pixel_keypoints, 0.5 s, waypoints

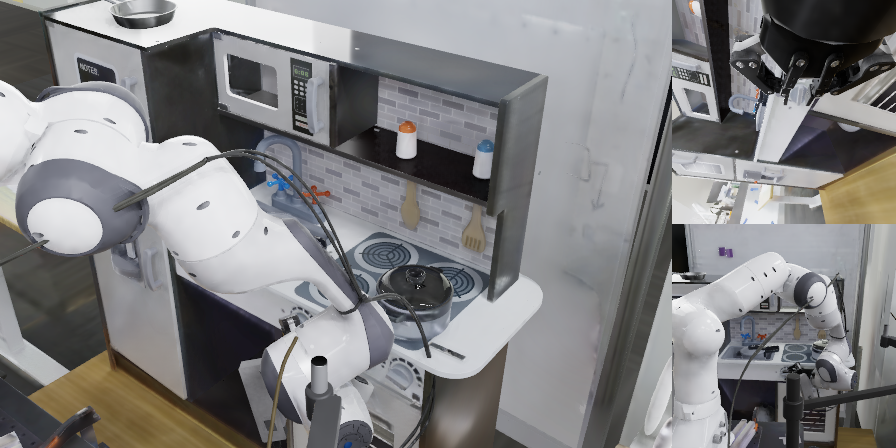R -80 181 1292, -27 -30 91, 23 90 36, 35. Camera 778, 0 -86 -52

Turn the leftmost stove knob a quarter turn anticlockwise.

R472706516452638516459676514
